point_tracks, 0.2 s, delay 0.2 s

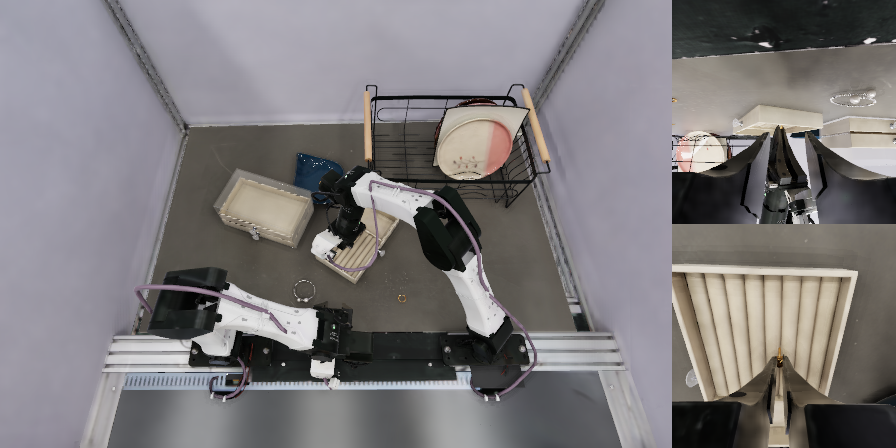R 30 51 1010, -19 71 68, -82 -49 29, 7. L -3 207 895, 8 4 100, -99 -8 8, 37. Camera 946, -3 -48 -88
0: (356.7, 210.6, 0.929)
1: (350.9, 245.2, 1.006)
2: (342.8, 240.2, 1.014)
10: (330.2, 319.8, 0.775)
11: (323.2, 307.8, 0.897)
12: (346.5, 310.1, 0.893)

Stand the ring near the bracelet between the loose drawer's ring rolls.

0: (356.7, 210.6, 0.929)
1: (353.3, 246.6, 1.004)
2: (340.5, 238.8, 1.016)
10: (341.9, 308.7, 0.773)
11: (333.5, 307.3, 0.893)
12: (357.0, 303.6, 0.890)
